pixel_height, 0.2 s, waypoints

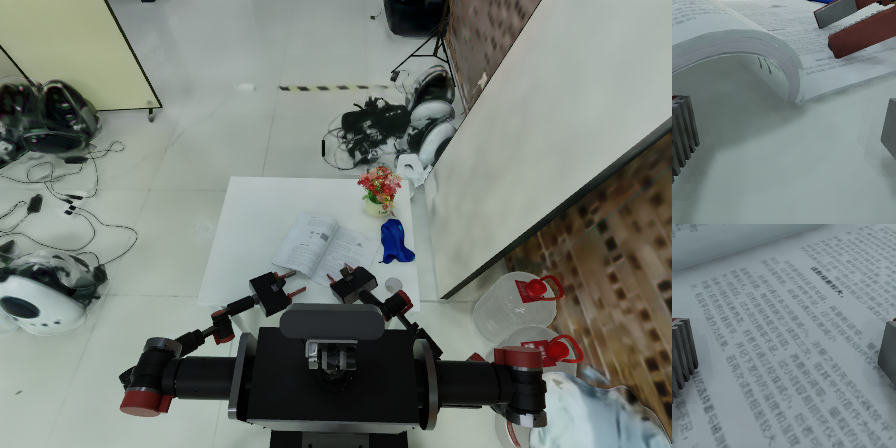R -9 1198 569, -49 49 72, 83 0 56, 70. L -159 1194 528, 82 25 51, 54 -7 -84, 70. Camera 1216, -1 84 55, 100 1 0

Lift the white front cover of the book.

R338273009498501500500 L301280023500500500500
